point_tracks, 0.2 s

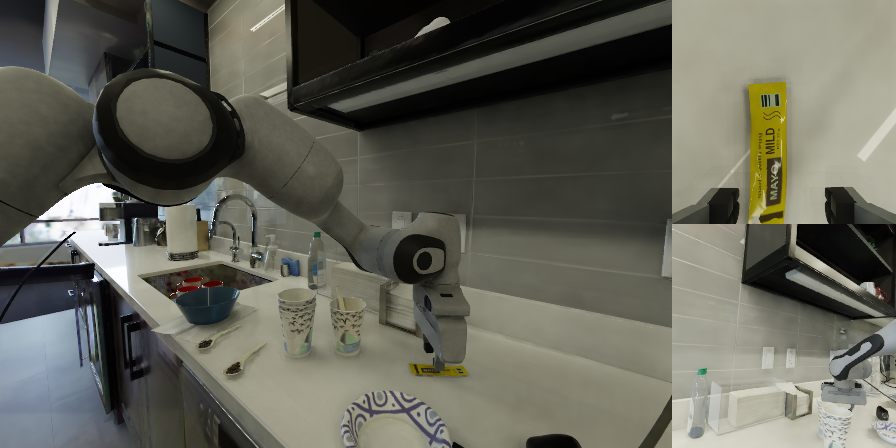R 198 265 553, -1 100 6, -3 6 -100, 48. Camera 360, 0 -100 -9
0: (435.3, 296.4, 0.545)
1: (428.1, 346.0, 0.587)
2: (439.2, 364.2, 0.518)

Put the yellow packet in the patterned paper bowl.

0: (437.9, 296.0, 0.554)
1: (430.9, 343.1, 0.601)
2: (442.3, 362.2, 0.530)
